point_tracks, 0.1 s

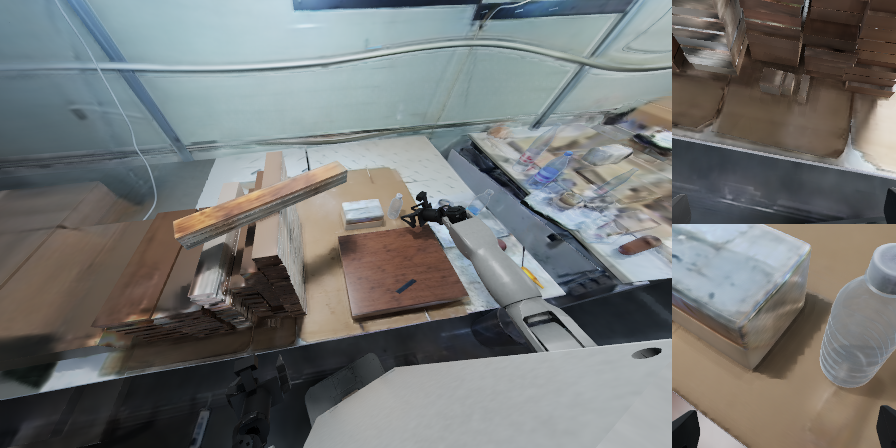R 340 -50 885, -55 -12 83, 74 -52 42, 82. L -197 391 512, -24 -8 97, 94 -27 21, 89. Base. Head -25 52. Camera 825, 0 -62 -78
0: (433.2, 215.4, 0.786)
1: (401.8, 219.0, 0.863)
2: (414.4, 208.1, 0.906)
10: (255.8, 414.0, 0.396)
11: (283.6, 359.0, 0.524)
12: (242.7, 376.3, 0.501)
base: (0.000, 0.000, 0.000)
head: (-0.434, 0.901)

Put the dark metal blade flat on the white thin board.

0: (433.8, 215.7, 0.767)
1: (401.8, 222.6, 0.840)
2: (412.8, 210.0, 0.888)
10: (255.8, 414.1, 0.396)
11: (283.6, 359.0, 0.524)
12: (242.6, 376.3, 0.501)
head: (-0.434, 0.899)
